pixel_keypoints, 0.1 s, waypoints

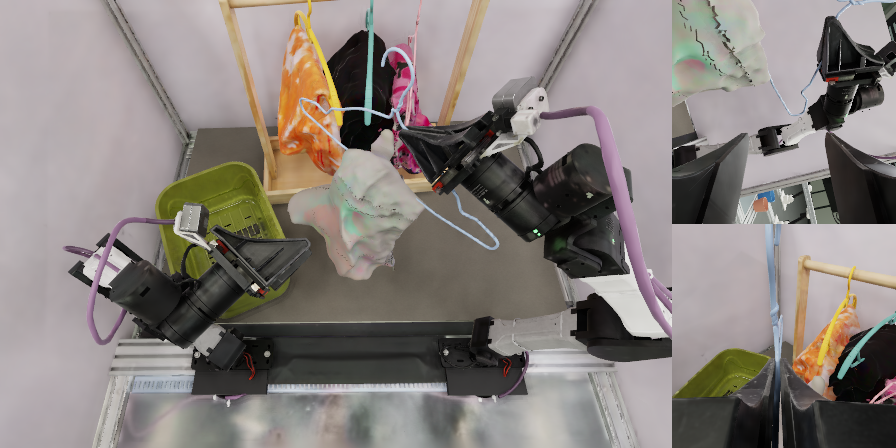R 99 -119 489, -72 -69 13, 68 -64 36, 4. L -52 33 517, 70 -68 22, 7 -23 -97, 64. Camera 973, -4 -49 -87

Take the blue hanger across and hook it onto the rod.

R548443508498339536510331526 L401631504464531498466546506
